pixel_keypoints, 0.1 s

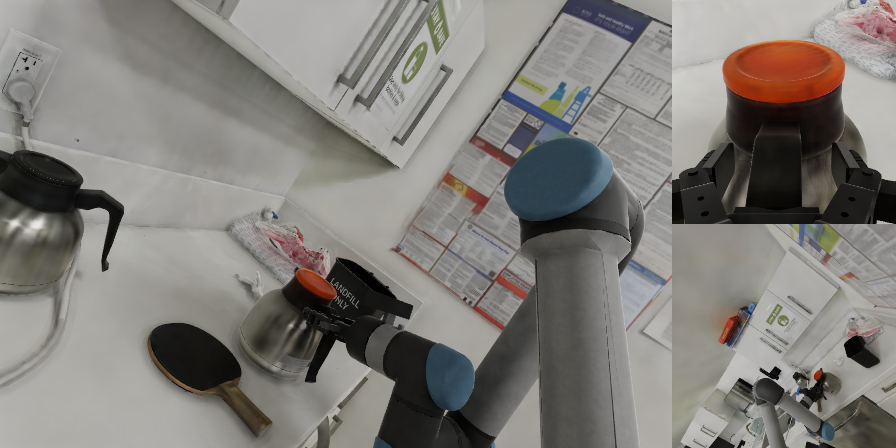R -26 176 783, -63 -11 77, 70 34 63, 62. Camera 430, 55 -82 -16

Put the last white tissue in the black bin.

R539669483472630474513647494
